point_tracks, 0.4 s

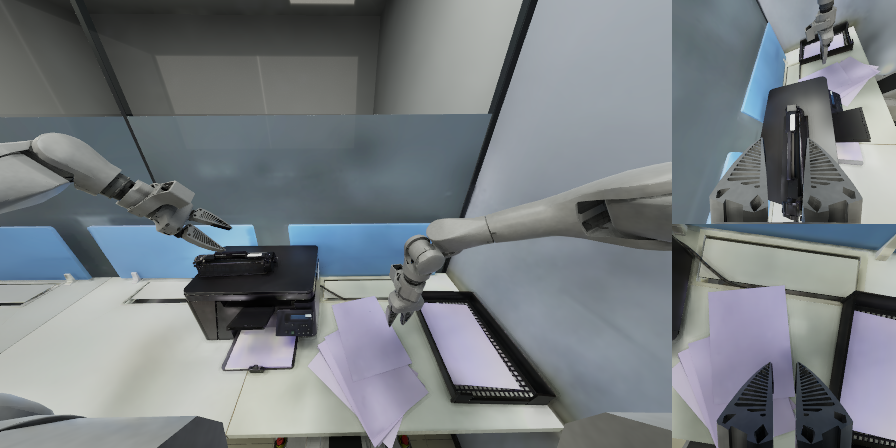R 215 349 673, -2 82 57, 99 -7 15, 41. L -358 44 597, 49 50 72, 10 79 -61, 73. Base. Camera 714, 0 -89 -46
0: (403.5, 301.9, 0.605)
1: (388.0, 322.9, 0.668)
2: (403.9, 320.4, 0.677)
10: (183.0, 218.1, 0.511)
11: (219.3, 250.6, 0.569)
12: (227.2, 226.1, 0.626)
base: (0.000, 0.000, 0.000)

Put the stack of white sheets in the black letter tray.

0: (403.8, 300.8, 0.641)
1: (391.1, 322.5, 0.699)
2: (403.1, 319.4, 0.710)
10: (183.0, 218.1, 0.511)
11: (219.3, 250.6, 0.569)
12: (227.1, 226.2, 0.626)
